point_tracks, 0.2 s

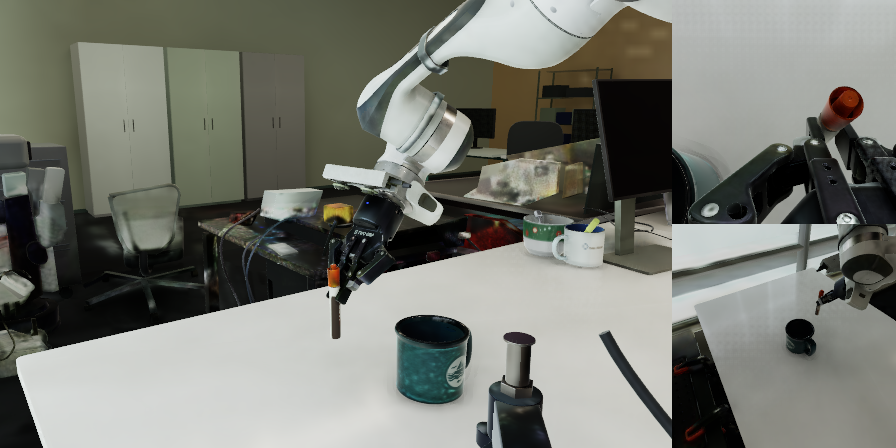R 4 111 871, -47 85 -25, -66 -15 74, 17. Camera 408, 0 -98 -21
0: (373.1, 229.7, 0.901)
1: (346.5, 297.1, 0.858)
2: (331.2, 291.5, 0.884)

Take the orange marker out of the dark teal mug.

0: (367.7, 241.4, 0.917)
1: (335.7, 305.7, 0.880)
2: (327.8, 302.4, 0.895)
